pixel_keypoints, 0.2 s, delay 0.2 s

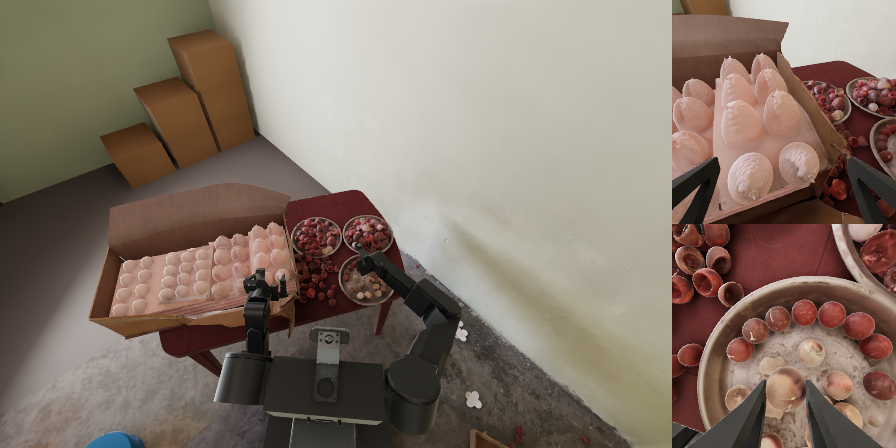R 116 206 1275, -27 36 89, 85 -35 40, 30. L -244 193 1023, 4 -50 87, 100 4 -3, 99. Camera 1204, 1 -63 -78

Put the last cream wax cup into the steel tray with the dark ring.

R539566512526577512531572508
